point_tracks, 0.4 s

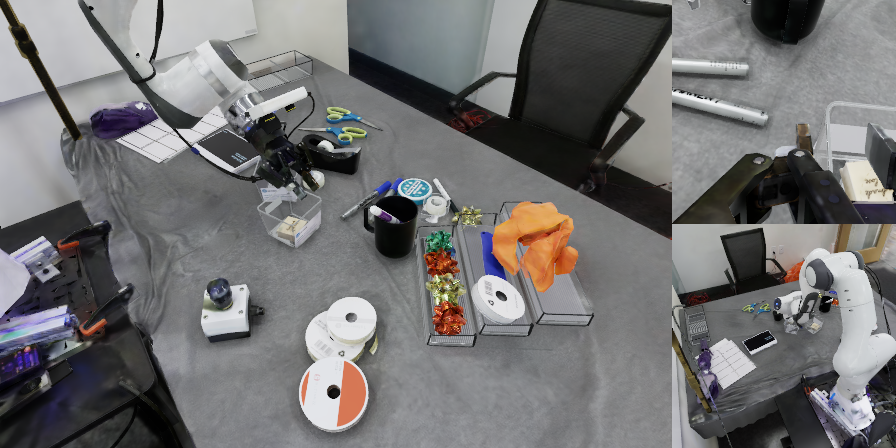R -61 -73 849, 62 79 4, -57 48 -66, 40. Camera 612, -5 -73 -68
0: (271.0, 143.3, 0.844)
1: (315.4, 183.2, 0.869)
2: (297.7, 195.3, 0.829)

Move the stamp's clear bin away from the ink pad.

0: (276.1, 152.0, 0.852)
1: (319.8, 191.3, 0.877)
2: (302.2, 204.0, 0.839)
